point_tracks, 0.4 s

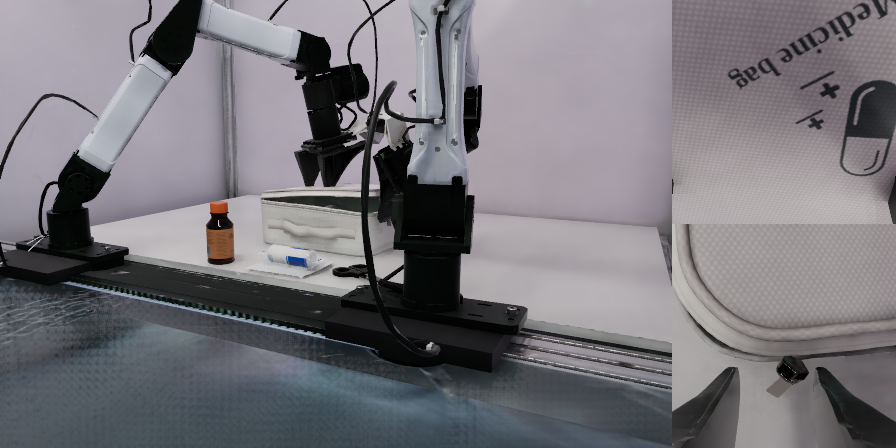R 90 -28 930, -63 40 66, 57 -34 75, 27. L -28 -77 1073, 21 94 28, 43 17 -89, 85. Camera 237, 0 -98 -19
0: (442.9, 174.7, 0.850)
1: (381.8, 211.8, 0.912)
2: (395.7, 202.9, 0.948)
10: (307.8, 124.0, 1.040)
11: (333.0, 187.7, 1.027)
12: (311.1, 181.8, 1.120)

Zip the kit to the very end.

0: (442.9, 174.0, 0.854)
1: (382.0, 211.1, 0.916)
2: (395.8, 202.0, 0.952)
10: (305.6, 131.6, 1.041)
11: (327.1, 196.4, 1.026)
12: (305.9, 189.6, 1.120)
